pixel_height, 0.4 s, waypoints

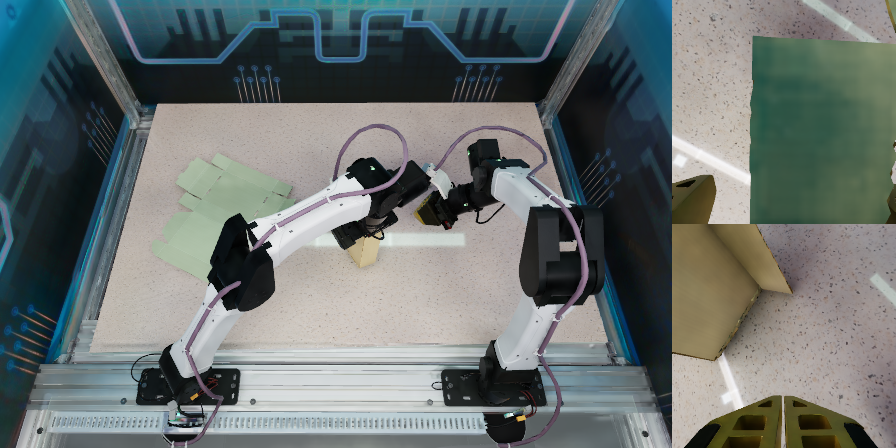R 184 856 522, -70 70 11, 44 31 84, 0. L 49 821 467, -10 95 29, 86 -7 51, 71. Camera 946, 0 86 50, 100 0 0

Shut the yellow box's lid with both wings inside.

R419214090500500500500 L357227142504503494491
